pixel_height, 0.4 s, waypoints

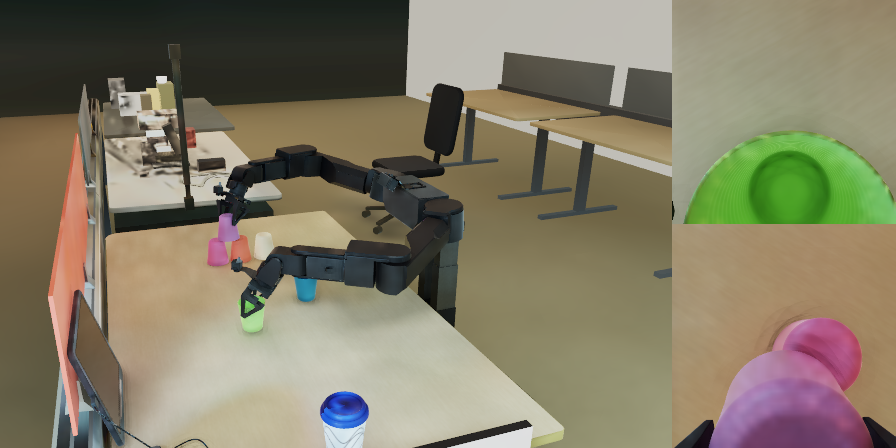R -380 725 2022, -30 87 -40, -80 1 61, 62. L -240 803 1534, -50 86 9, 18 1 98, 98. Base. Camera 878, 0 34 94, 100 0 0

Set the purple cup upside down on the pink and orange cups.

R228221153500499502497 L250306074500500500502 B500500500
